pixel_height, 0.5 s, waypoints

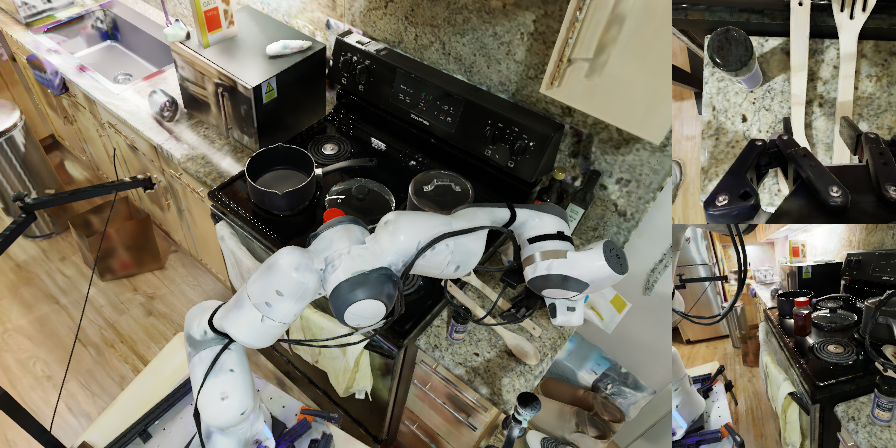R 418 1055 676, -29 92 27, 65 -2 76, 52. Camera 1167, 0 74 67, 100 0 0

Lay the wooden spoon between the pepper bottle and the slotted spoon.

R513307135496501501500
